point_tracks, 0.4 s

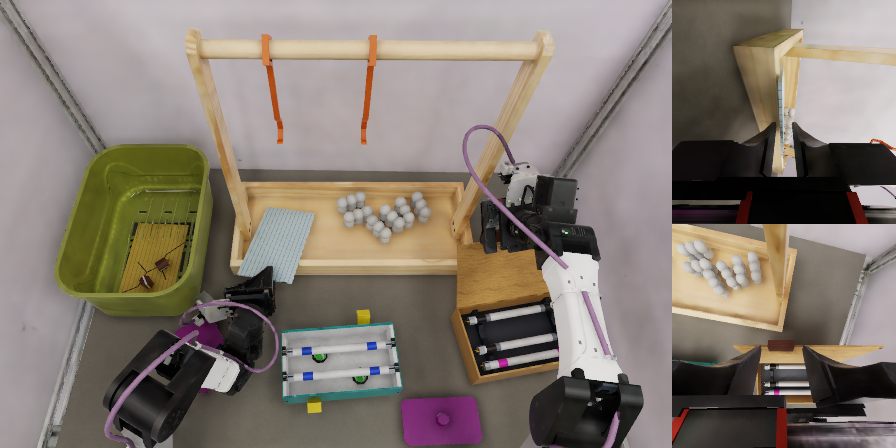R 329 21 958, -12 -17 98, 98 -16 10, 67. L -153 115 1064, -9 -69 71, -1 -72 -70, 26. Camera 1050, 1 -50 -86
0: (531.1, 247.7, 0.840)
1: (479.1, 238.1, 0.953)
2: (520.5, 231.2, 0.962)
10: (266.6, 320.7, 0.979)
11: (266.3, 268.8, 1.048)
12: (268.6, 282.1, 1.081)

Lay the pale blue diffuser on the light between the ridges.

0: (527.6, 246.3, 0.849)
1: (476.5, 237.2, 0.963)
2: (518.0, 230.6, 0.971)
10: (264.9, 318.1, 0.985)
11: (265.3, 266.7, 1.055)
12: (267.3, 280.0, 1.087)
